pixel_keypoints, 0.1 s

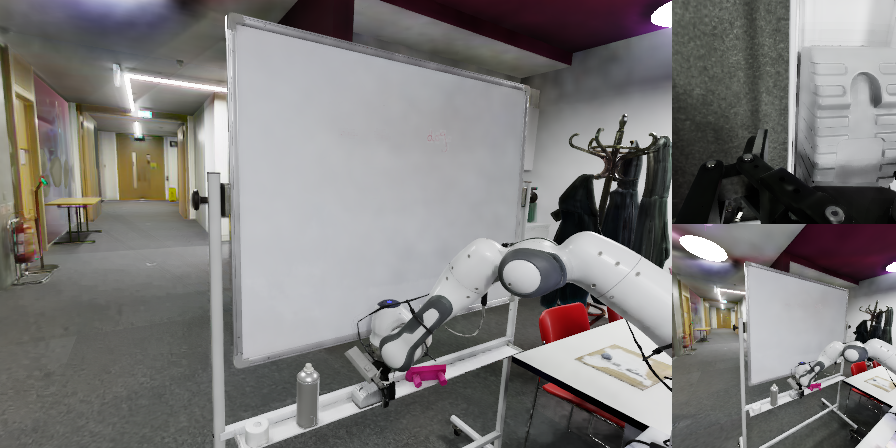R 129 562 1113, -7 96 28, -48 -28 83, 88. Camera 652, 4 -99 -14

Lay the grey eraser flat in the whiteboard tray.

R542701505547767505527728510
